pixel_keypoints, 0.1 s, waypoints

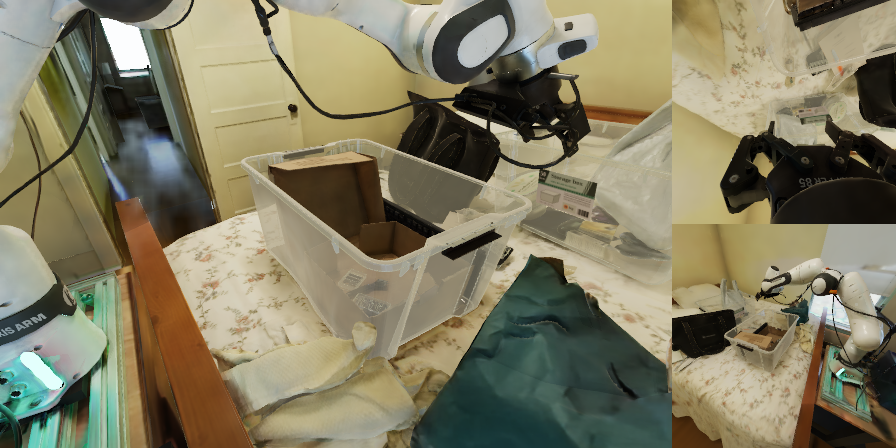R 386 -140 598, 57 61 55, -30 -47 83, 87. Camera 542, -3 -87 -50

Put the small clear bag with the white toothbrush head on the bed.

R690297491734395488682370497
